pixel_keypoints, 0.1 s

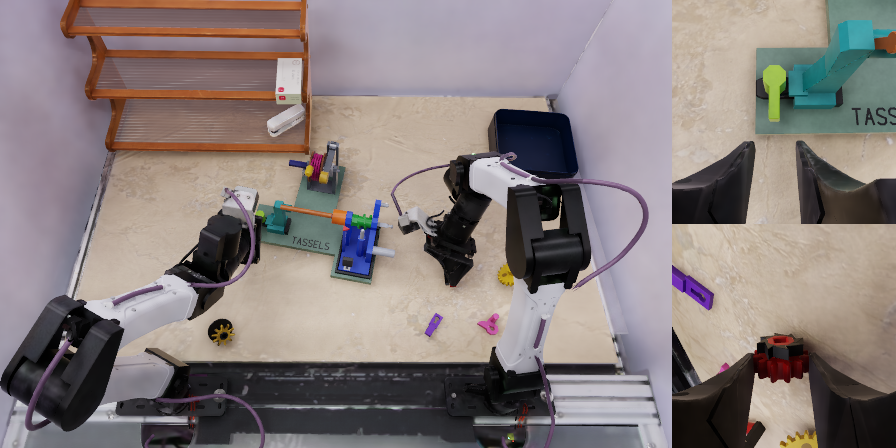R 241 104 1015, -32 78 54, 15 -52 84, 38. L -179 22 1006, 18 -49 85, 98 19 -10, 31. Camera 966, 1 -48 -88

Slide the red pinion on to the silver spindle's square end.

R641507498614577514614568482 L394564500428519500402512500
